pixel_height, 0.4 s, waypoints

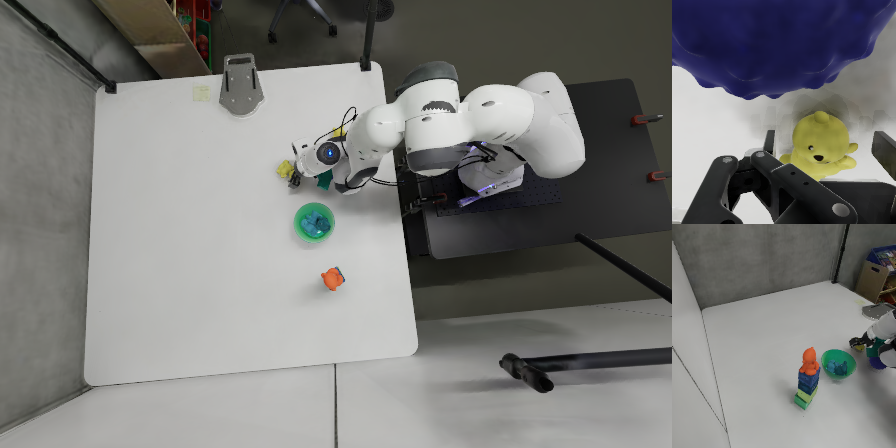R -166 1111 379, -43 89 14, -31 0 -95, 84. Camera 1131, 0 99 15, 100 0 0

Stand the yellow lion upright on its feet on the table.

R294172022501500500440
